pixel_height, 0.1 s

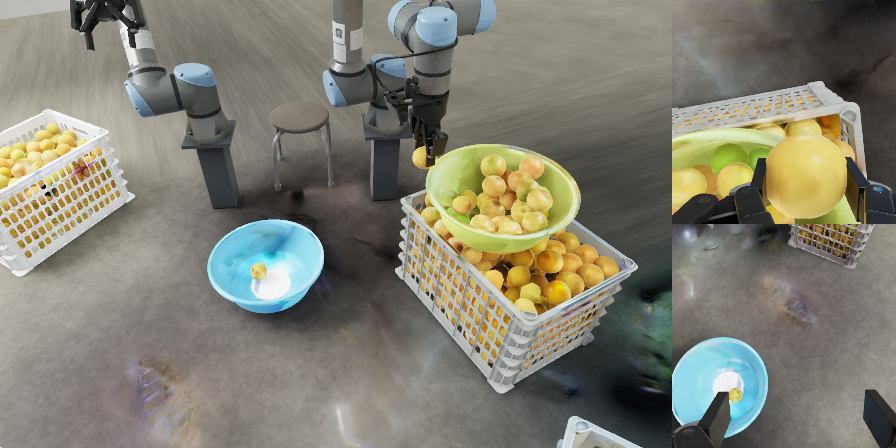R -505 375 1003, 4 86 -51, -100 2 -3, 88. L 189 604 898, 2 100 3, -31 -2 95, 51. Camera 1114, -2 67 74, 100 3 0

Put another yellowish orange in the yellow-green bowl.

L457148530500509500459
